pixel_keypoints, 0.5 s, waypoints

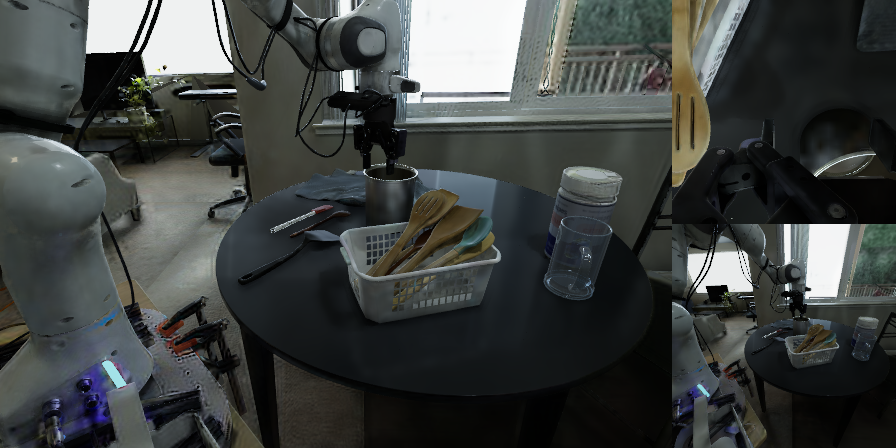R 100 -130 883, 3 92 40, -66 -28 69, 71. Camera 499, -3 -89 -46

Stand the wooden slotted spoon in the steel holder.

R587332375609422386570412398
